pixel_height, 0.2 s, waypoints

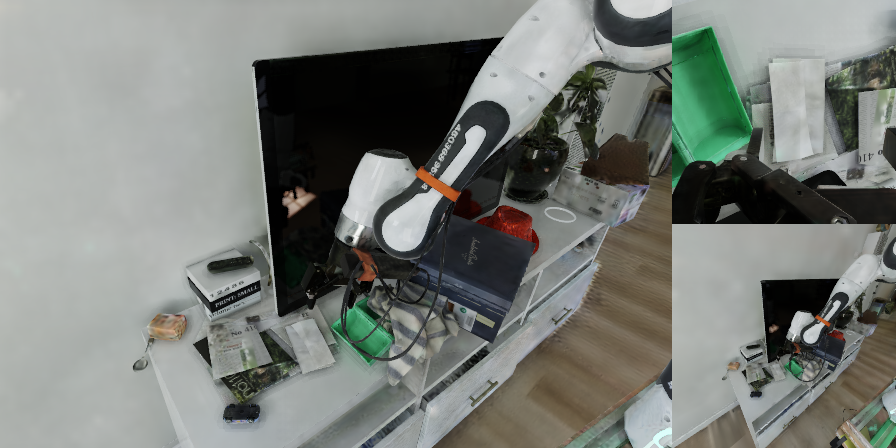R 0 577 598, -29 95 -11, -88 -31 -35, 87. Camera 727, 1 53 85, 100 -2 0

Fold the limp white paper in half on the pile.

done
